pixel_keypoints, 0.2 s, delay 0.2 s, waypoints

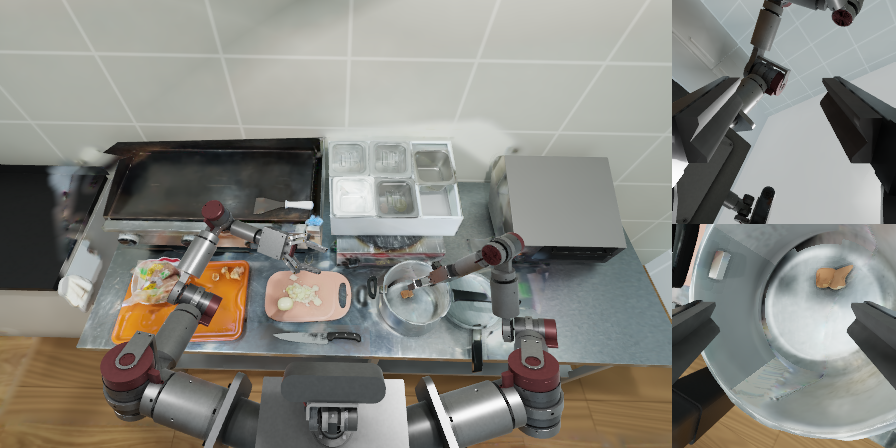R 294 217 1272, -38 39 84, 89 -8 44, 80. L -44 107 1055, 90 31 -32, 29 -95 -11, 54. Camera 1399, 1 -55 -83

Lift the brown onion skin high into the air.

R604579500571596498595589502 L442541564481548596471580605
